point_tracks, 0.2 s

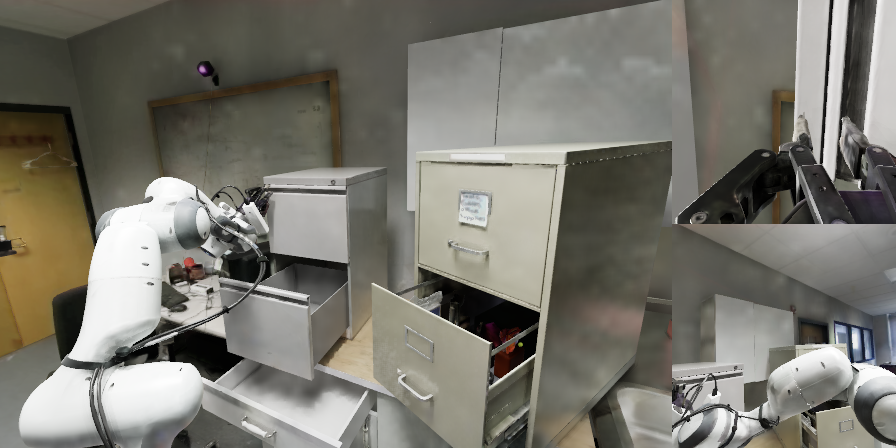R -274 -134 1307, 47 -68 56, 27 72 64, 30. Camera 806, -4 -97 -24
0: (249.0, 210.1, 1.239)
1: (265.0, 185.5, 1.290)
2: (270.1, 195.3, 1.323)

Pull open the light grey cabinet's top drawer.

0: (249.0, 210.3, 1.241)
1: (264.9, 185.6, 1.292)
2: (270.0, 195.4, 1.325)
